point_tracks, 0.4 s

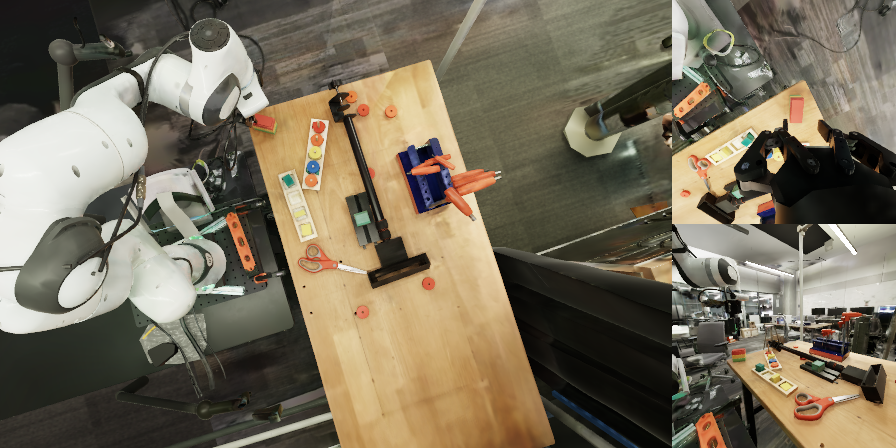R -214 -304 958, -1 6 100, 24 -97 6, 52. Camera 1072, -1 -6 -100
0: (244.7, 90.2, 0.838)
1: (252.3, 122.7, 0.955)
2: (259.2, 97.1, 0.960)

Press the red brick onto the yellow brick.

done
